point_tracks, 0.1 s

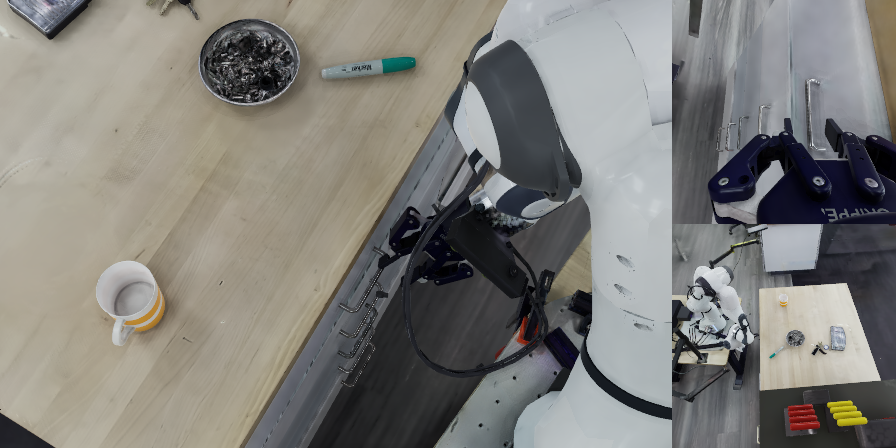R 88 68 1215, -69 50 52, -71 -60 -37, 44. Camera 1057, 0 -37 -93
0: (459.8, 229.7, 1.153)
1: (411.1, 283.2, 1.227)
2: (381.2, 257.9, 1.204)

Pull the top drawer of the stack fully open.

0: (450.1, 234.9, 1.169)
1: (403.4, 288.0, 1.243)
2: (373.1, 263.0, 1.219)
